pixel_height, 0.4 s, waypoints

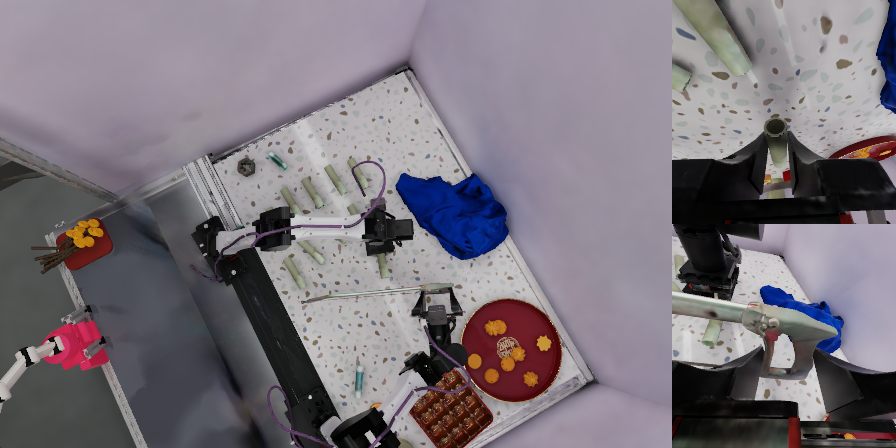R 276 1258 22, -4 12 99, 94 -32 7, 69. L 135 1364 138, 13 99 1, 98 -13 14, 25. Camera 1434, 0 99 16, 100 0 0

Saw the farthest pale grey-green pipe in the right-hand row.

R437290176500500500461 L381269066501499504475
